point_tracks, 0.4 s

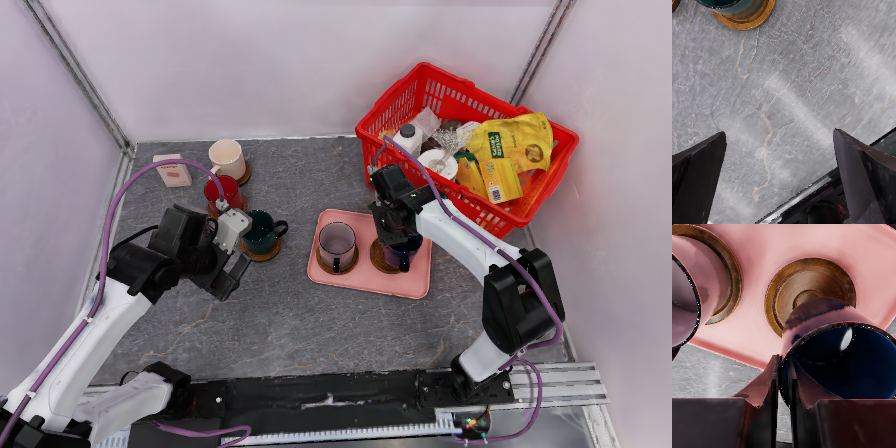R 116 38 966, -13 14 98, 97 -20 16, 6. L -234 93 835, 27 1 96, 78 58 -23, 84. Camera 967, 1 -51 -86
0: (400.1, 234.4, 0.848)
1: (380.4, 241.6, 0.964)
2: (390.9, 239.3, 0.968)
10: (183.0, 277.0, 0.719)
11: (239.1, 285.7, 0.823)
12: (202.1, 254.8, 0.847)

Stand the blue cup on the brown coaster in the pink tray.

0: (398.3, 231.2, 0.844)
1: (381.4, 236.2, 0.962)
2: (389.6, 234.4, 0.964)
10: (162.1, 284.3, 0.713)
11: (221.3, 296.8, 0.813)
12: (186.4, 264.1, 0.842)
